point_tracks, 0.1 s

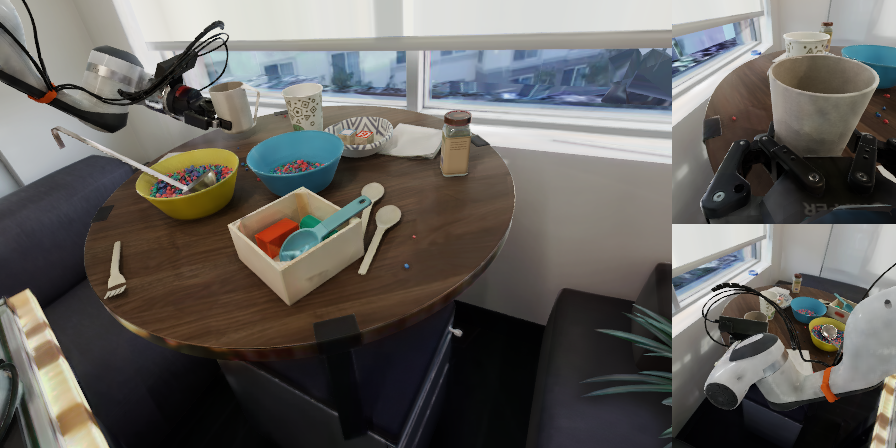R -232 -250 895, 95 32 -7, -26 60 -76, 80. Camera 354, -11 -79 -60
0: (192.7, 104.3, 0.903)
1: (248.0, 111.4, 0.933)
2: (229.0, 127.8, 0.857)

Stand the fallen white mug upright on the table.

0: (194.9, 109.1, 0.911)
1: (246.1, 118.8, 0.926)
2: (235.0, 128.9, 0.881)
